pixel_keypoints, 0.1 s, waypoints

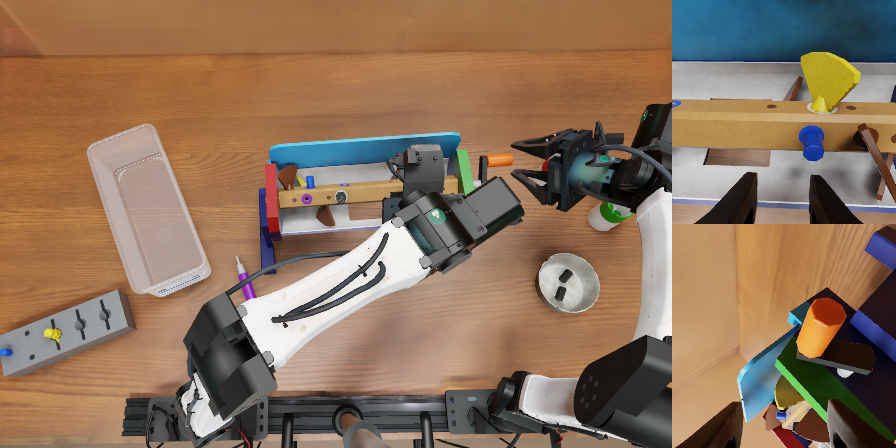R 282 -98 741, -63 -29 72, 18 85 50, 45. L 107 -33 743, -9 -32 94, 99 -7 8, 26. Camera 917, 1 -33 -94

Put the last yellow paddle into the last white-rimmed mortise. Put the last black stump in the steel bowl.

R730440466653388484660446483 L552505458552459462525463464
